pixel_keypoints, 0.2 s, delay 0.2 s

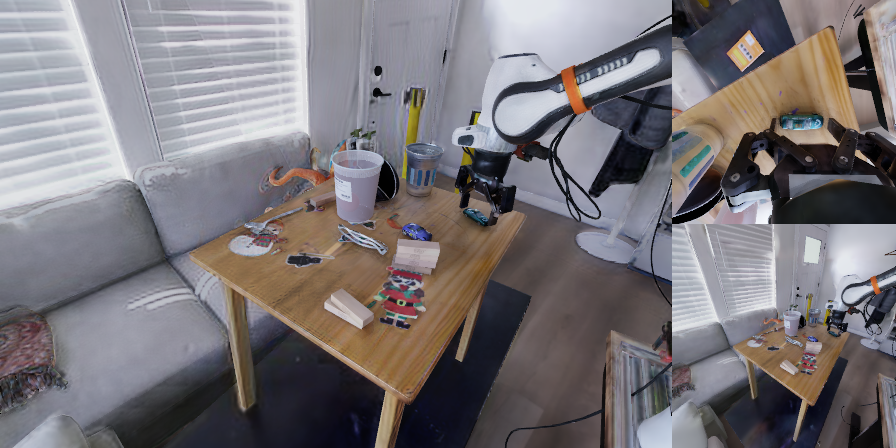R 334 -19 833, -1 85 52, 43 48 -77, 88. Camera 433, 1 -85 -53

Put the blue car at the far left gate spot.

R643388440612449448652480441
